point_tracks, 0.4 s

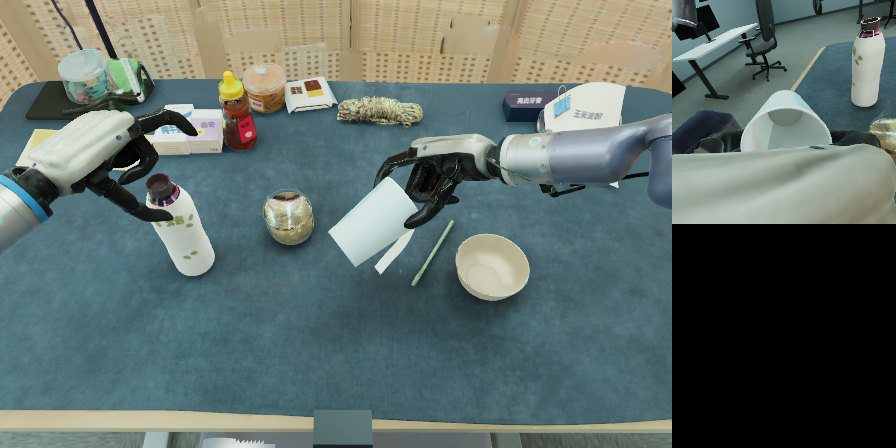R 80 -23 635, -79 61 -3, -44 -54 71, 71, tips -16 83 132, -24 142 143, -35 75 101, -46 77 80, -64 76 77. L -192 -59 577, 82 28 50, 23 -96 16, 94, tips 5 69 143, 14 153 145, 28 73 100, 37 82 77, 52 86 66. Camera 715, -1 -57 -82
0: (468.2, 151.7, 0.639)
1: (415.9, 225.4, 0.602)
2: (379.1, 189.8, 0.667)
3: (-0.016, 0.083, 0.132)
4: (-0.024, 0.142, 0.143)
5: (-0.035, 0.075, 0.101)
6: (-0.046, 0.077, 0.080)
7: (-0.064, 0.076, 0.077)
10: (65.8, 137.0, 0.518)
11: (189.4, 130.3, 0.587)
12: (162.0, 220.1, 0.568)
13: (0.005, 0.069, 0.143)
14: (0.014, 0.153, 0.145)
15: (0.028, 0.073, 0.100)
16: (0.037, 0.082, 0.077)
17: (0.052, 0.086, 0.066)

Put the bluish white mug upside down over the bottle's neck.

0: (417.4, 191.3, 0.671)
1: (349.4, 214.5, 0.600)
2: (328.3, 197.3, 0.658)
10: (83.4, 126.2, 0.517)
11: (206.8, 124.7, 0.580)
12: (176.6, 211.6, 0.563)
13: (0.005, 0.068, 0.143)
